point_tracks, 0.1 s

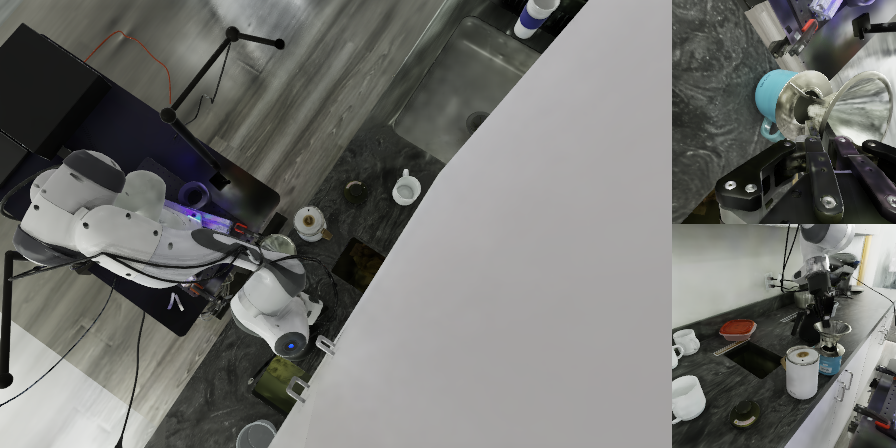R -152 126 1168, -17 -36 92, -29 -87 -40, 9. Camera 1327, -1 -16 -99
0: (284.6, 290.2, 1.058)
1: (283.8, 272.8, 1.174)
2: (280.3, 264.4, 1.162)

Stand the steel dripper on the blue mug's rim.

0: (284.6, 290.2, 1.058)
1: (283.5, 271.8, 1.173)
2: (280.7, 265.1, 1.164)
